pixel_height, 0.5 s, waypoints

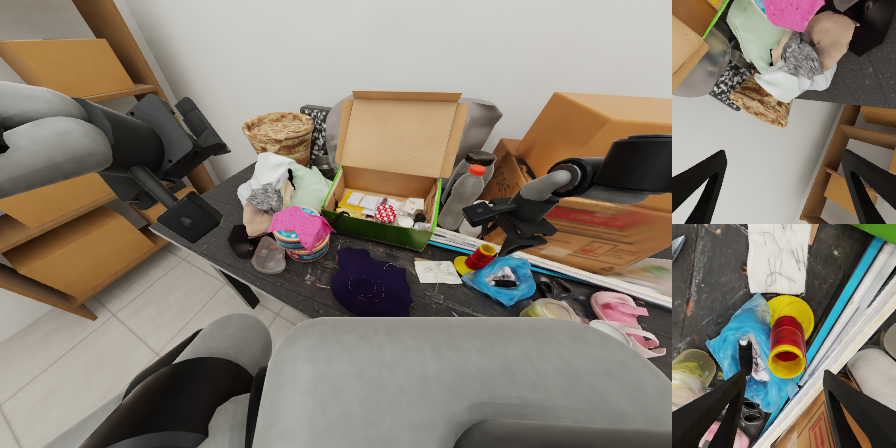R 366 345 276, 0 100 -1, -3 1 100, 61. L -206 138 262, 0 61 79, -82 45 -35, 89. Base. Camera 463, -1 71 70, 100 1 0

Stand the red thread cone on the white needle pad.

R485250085501499500501 L200165325500500500499 B500500500
